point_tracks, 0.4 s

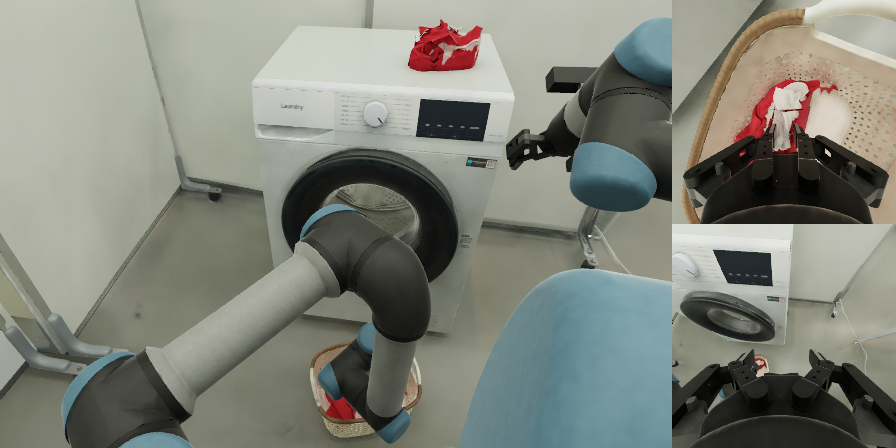R 349 -101 701, 5 27 96, 100 5 -6, 85. L 96 440 1209, 2 60 80, 62 62 -48, 25. Camera 1218, 0 -77 -64
0: (578.7, 130.3, 0.585)
1: (510.3, 163.4, 0.704)
2: (574.0, 165.7, 0.698)
10: (370.6, 361.3, 1.112)
11: (374.0, 381.1, 1.198)
12: (363.8, 368.7, 1.219)

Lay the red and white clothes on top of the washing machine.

0: (578.6, 130.3, 0.585)
1: (510.2, 163.5, 0.704)
2: (574.0, 165.9, 0.698)
10: (371.5, 356.0, 1.086)
11: (372.0, 373.0, 1.177)
12: (367.4, 367.4, 1.187)
